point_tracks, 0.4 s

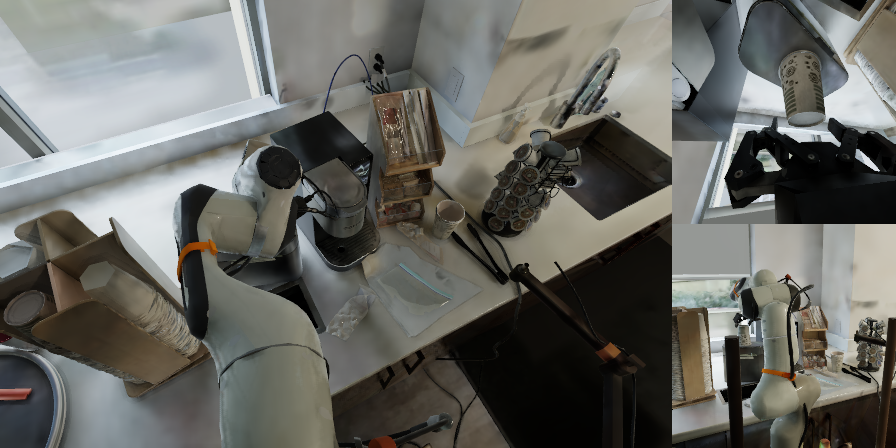R -234 -60 804, -44 6 90, -74 55 -40, 87. Camera 958, 0 -57 -82
0: (249.1, 191.8, 0.697)
1: (257.3, 187.9, 0.826)
2: (219.1, 211.0, 0.783)

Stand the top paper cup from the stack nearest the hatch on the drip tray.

0: (259.5, 213.0, 0.714)
1: (259.0, 193.3, 0.831)
2: (221.0, 216.9, 0.789)
